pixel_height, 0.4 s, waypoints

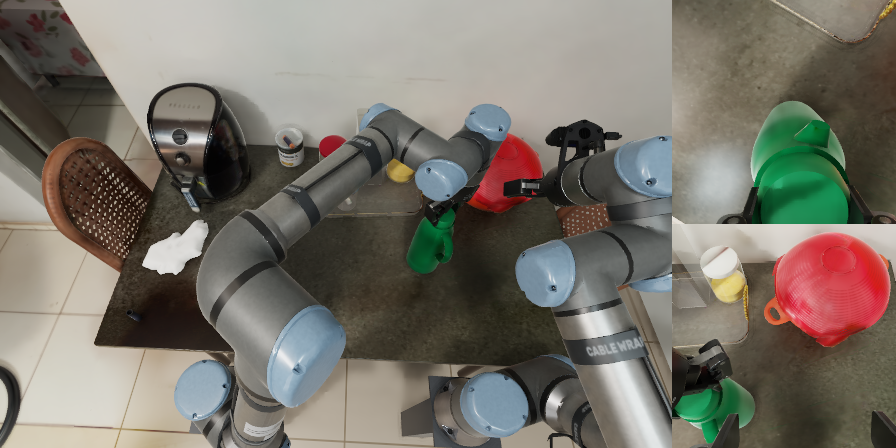R 400 608 444, 2 87 50, 100 0 -4, 88. L 265 760 485, -1 100 0, 85 1 53, 59. Camera 1035, 0 85 52, 100 0 0

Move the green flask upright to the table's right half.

L444219267500499500460
